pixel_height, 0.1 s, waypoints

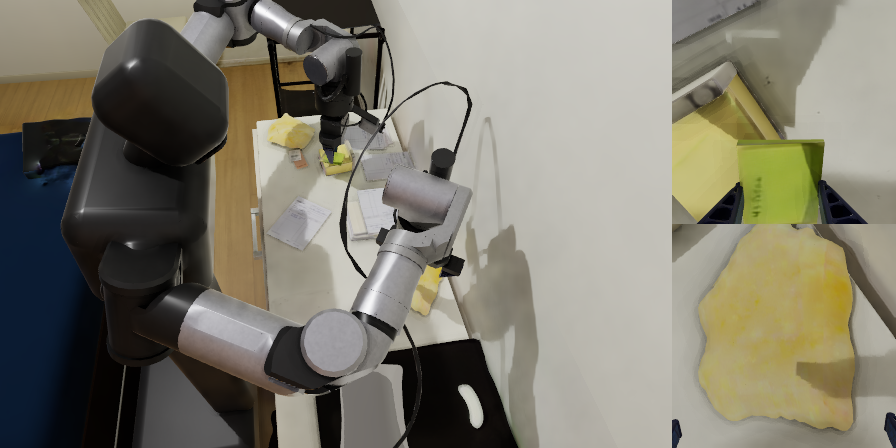R 165 769 478, 12 96 26, 90 1 -44, 103. L -7 803 831, 4 100 -3, -24 -2 -97, 40. Camera 879, 0 80 60, 100 0 0

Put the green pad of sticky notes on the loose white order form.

R417263110500501500501 L326169075500502500488
